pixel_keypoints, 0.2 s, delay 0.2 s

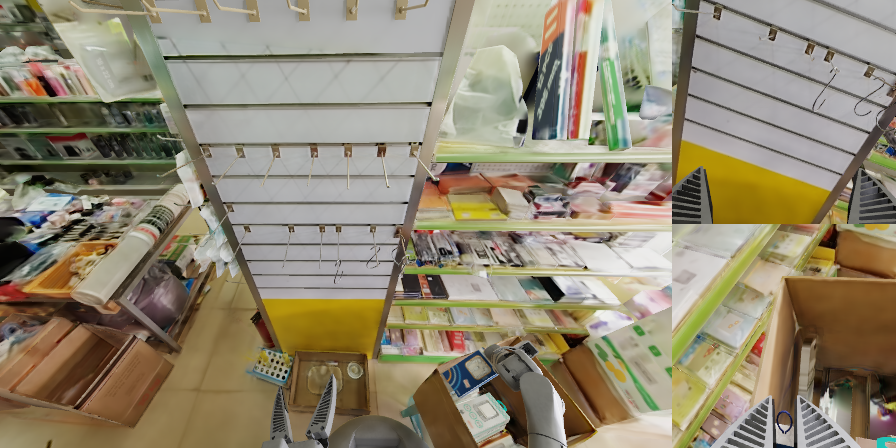R 599 497 886, 40 37 84, 46 71 -54, 16. L -68 375 547, 3 -35 94, 94 -31 -14, 119. Camera 1901, -1 -75 -66

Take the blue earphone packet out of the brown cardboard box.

R679696392670674404677683412 L462838500500731499443751501
